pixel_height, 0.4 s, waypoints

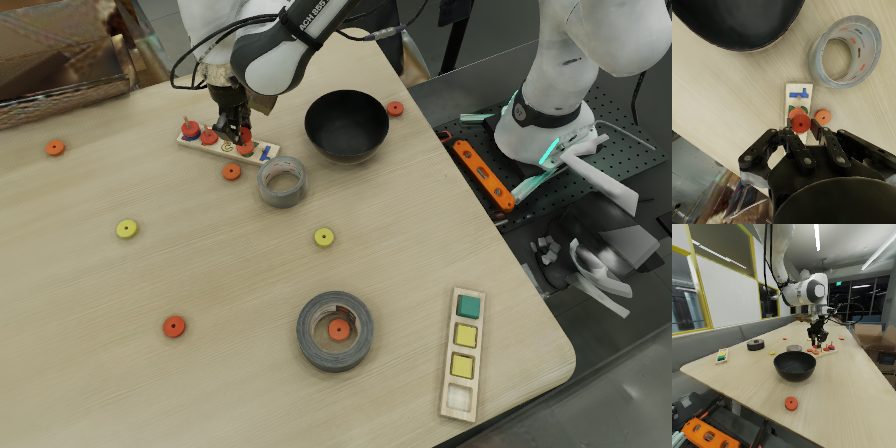R -191 732 582, -2 100 0, -30 -1 -95, 36. Camera 795, 0 89 46, 100 0 0

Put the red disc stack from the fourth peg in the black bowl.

R270113111500501498464
